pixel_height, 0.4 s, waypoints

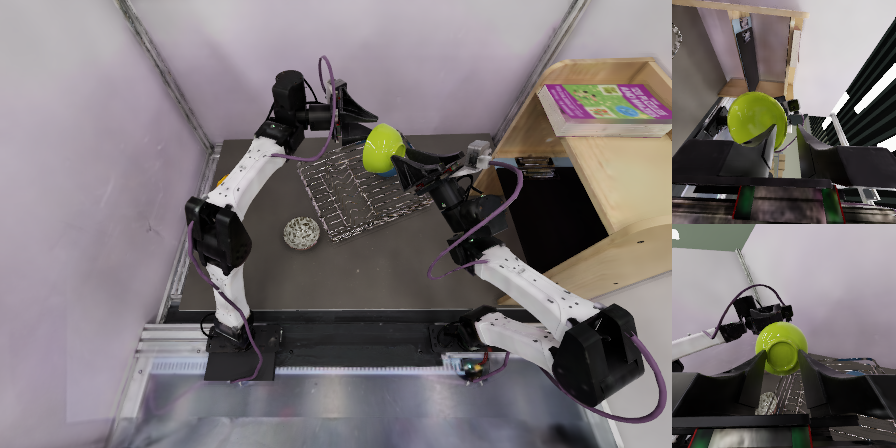R 131 466 433, -52 -45 73, 67 32 67, 51. L 64 438 494, 100 1 1, 1 -100 9, 31. Camera 854, -3 87 49, 100 4 0

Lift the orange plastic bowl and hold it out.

R404158316465507462483 L321143317519476546501
